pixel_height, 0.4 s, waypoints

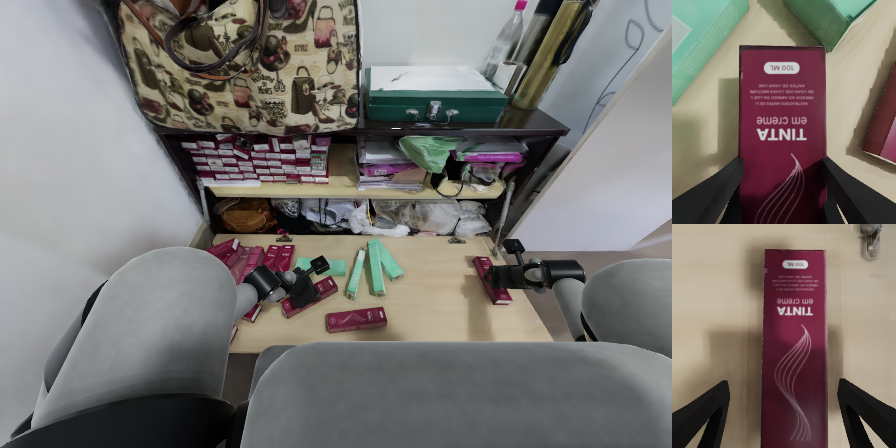R 516 659 397, -1 87 49, 100 2 -1, 69. L -68 664 348, 46 86 22, 51 -5 -86, 41. Base. Camera 719, 0 72 70, 100 0 0

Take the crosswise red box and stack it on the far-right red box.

R495276095503499513501 L324282093492495486495 B500500500
